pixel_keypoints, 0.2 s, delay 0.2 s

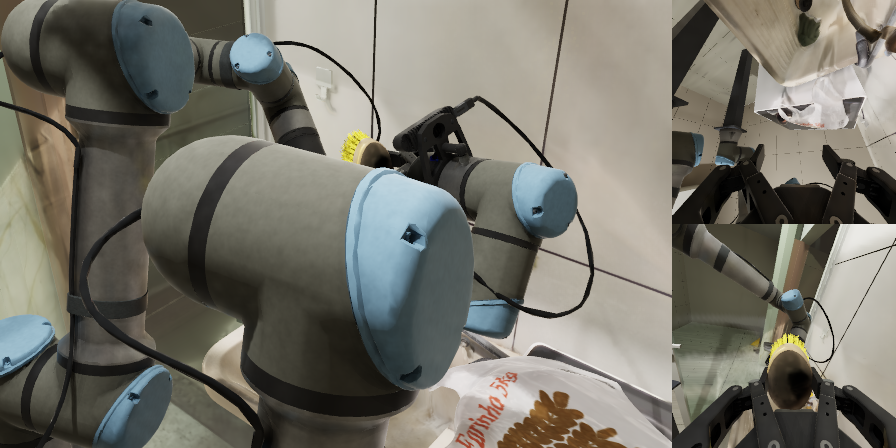R 50 -76 1017, -56 -19 81, 75 -52 40, 60. L -8 10 1185, 33 88 -34, 92 -24 30, 84. Camera 1163, 0 -86 -51

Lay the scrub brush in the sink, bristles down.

R592437500520435504552403497 L478429561516518601467535594
